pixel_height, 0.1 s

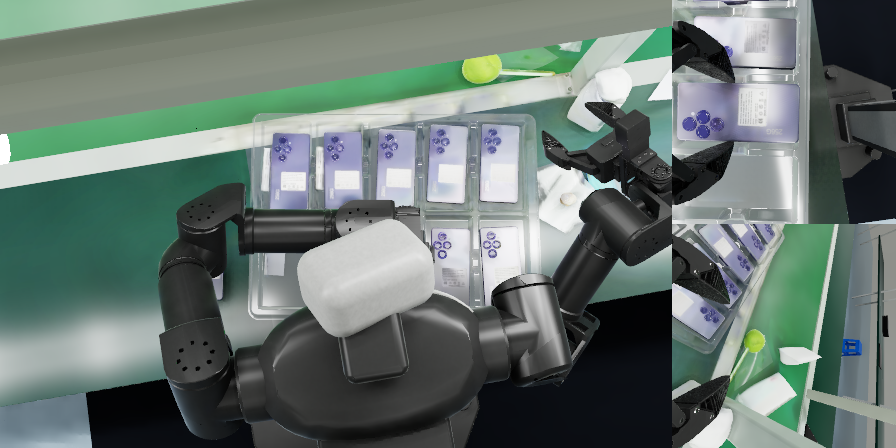R 413 1478 444, -45 58 68, 84 2 54, 92. L 121 1660 196, 0 100 -9, -100 0 1, 78. Camera 1700, 0 99 16, 100 0 0

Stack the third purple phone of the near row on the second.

L398260057500500500486
